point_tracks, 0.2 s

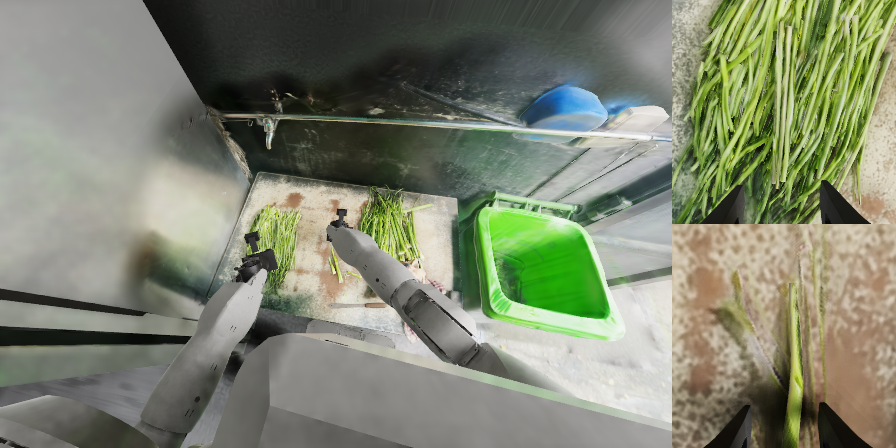R 19 51 1006, 4 12 99, 99 10 -5, 35. L -258 121 823, -15 -8 99, 96 -26 12, 39. Base. Head 13 66. Camera 943, 0 -43 -90
0: (339.6, 233.4, 0.887)
1: (334.1, 234.9, 1.007)
2: (346.4, 236.1, 1.004)
10: (258.2, 266.3, 0.704)
11: (272.6, 255.3, 0.826)
12: (256.3, 259.8, 0.819)
base: (0.000, 0.000, 0.000)
head: (0.227, 1.157)

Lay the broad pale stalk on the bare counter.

0: (339.6, 233.4, 0.887)
1: (334.3, 234.9, 1.007)
2: (346.2, 236.1, 1.004)
10: (258.2, 266.3, 0.704)
11: (272.7, 255.2, 0.826)
12: (256.1, 259.8, 0.819)
head: (0.227, 1.158)
